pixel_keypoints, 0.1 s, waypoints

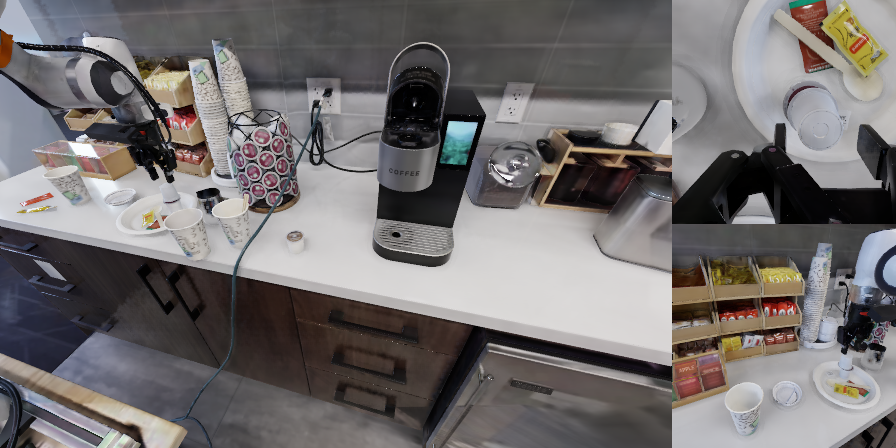R -515 -136 810, 0 80 60, -95 -18 24, 55. Camera 495, -3 -79 -61

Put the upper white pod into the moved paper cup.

R314384518342444517320438520
